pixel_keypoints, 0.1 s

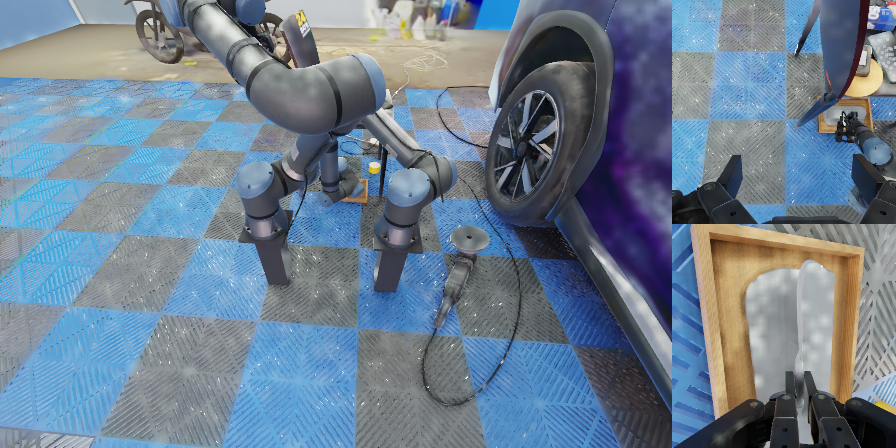R 36 -216 1562, 6 18 98, 9 -98 17, 9. L -273 -556 944, 5 24 97, 100 4 -6, 87. Camera 1054, 0 -68 -73

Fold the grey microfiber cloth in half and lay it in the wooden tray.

R506435500506447501507444499
